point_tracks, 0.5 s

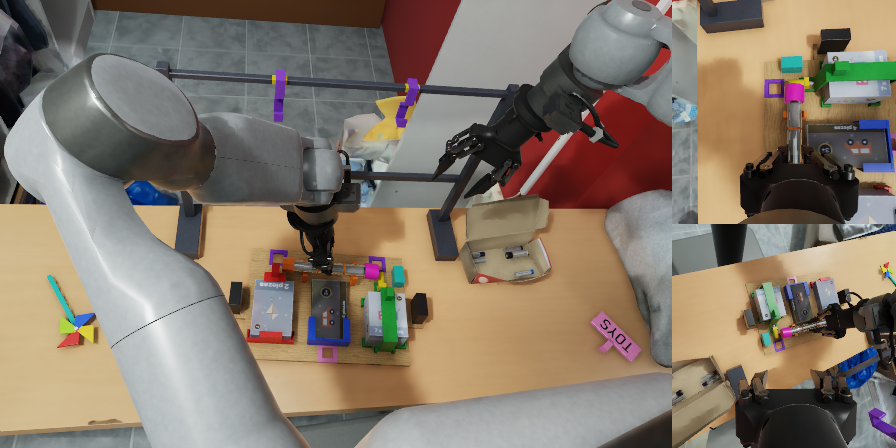R 190 -63 811, -46 50 73, -87 -44 -24, 66. L -13 84 951, 12 55 83, -2 84 -55, 21. Camera 873, 14 -55 -83
0: (503.7, 139.0, 0.723)
1: (473.1, 197.1, 0.821)
2: (430.4, 173.0, 0.801)
10: (320.1, 234.9, 0.851)
11: (328.8, 277.5, 0.940)
12: (329.3, 258.7, 0.962)

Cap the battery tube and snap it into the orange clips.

0: (503.8, 139.1, 0.723)
1: (473.1, 197.2, 0.821)
2: (430.3, 173.0, 0.801)
10: (319.7, 238.3, 0.861)
11: (328.4, 277.3, 0.952)
12: (328.8, 264.4, 0.968)
